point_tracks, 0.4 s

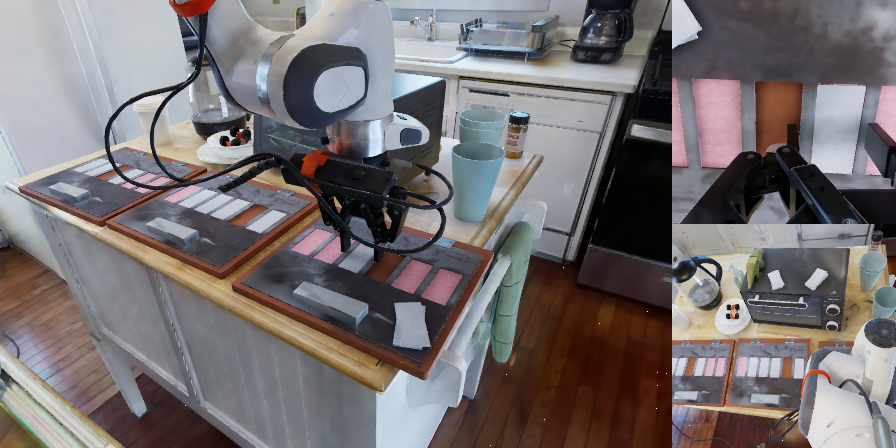R 40 39 653, 5 85 52, -86 -23 46, 54. Camera 410, -3 -85 -52
0: (360.4, 179.3, 0.590)
1: (383.4, 255.8, 0.636)
2: (341.3, 243.4, 0.670)

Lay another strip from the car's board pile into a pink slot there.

0: (380.1, 179.2, 0.522)
1: (404.4, 262.4, 0.574)
2: (353.3, 253.2, 0.596)
